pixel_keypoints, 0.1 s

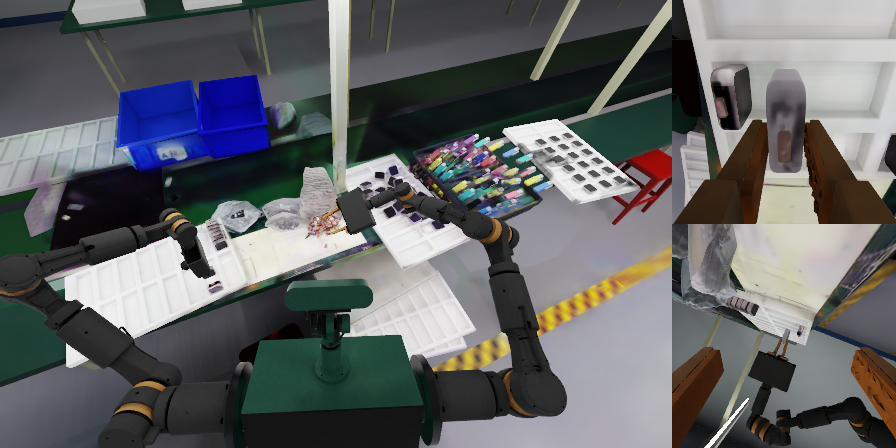R -18 -1 1078, -86 42 31, 35 90 -24, 59. L -445 151 1024, -1 61 80, -49 -69 52, 15. Camera 1001, 0 -62 -79

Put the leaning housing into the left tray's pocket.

R527478493495486502501512500 L358541508370565504372572512
